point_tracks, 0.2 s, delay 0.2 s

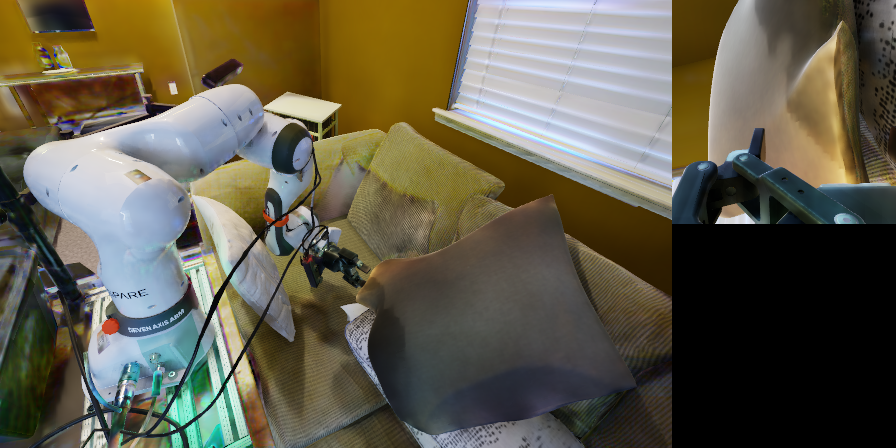R 99 165 960, 75 41 -53, 15 67 72, 88. Camera 919, 0 -81 -59
0: (339.2, 261.2, 1.024)
1: (368.5, 269.8, 0.921)
2: (371.1, 290.0, 0.999)

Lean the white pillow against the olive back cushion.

0: (332.2, 252.5, 1.042)
1: (359.3, 262.9, 0.939)
2: (360.9, 283.1, 1.019)
